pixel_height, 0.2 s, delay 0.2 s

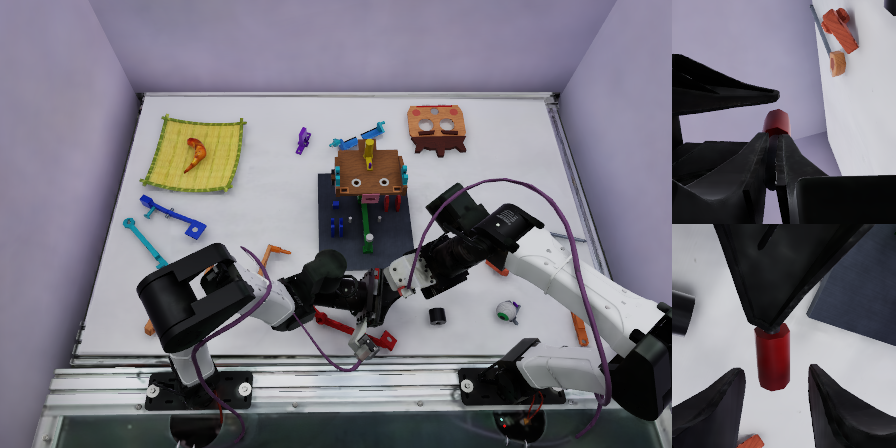R 189 824 355, -40 92 3, -44 -22 87, 34. L 149 833 332, 98 20 -7, -19 97 16, 7. Camera 954, 1 87 49, 100 -1 0

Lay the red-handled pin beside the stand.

R428274127499502501501 L409285121500500500493
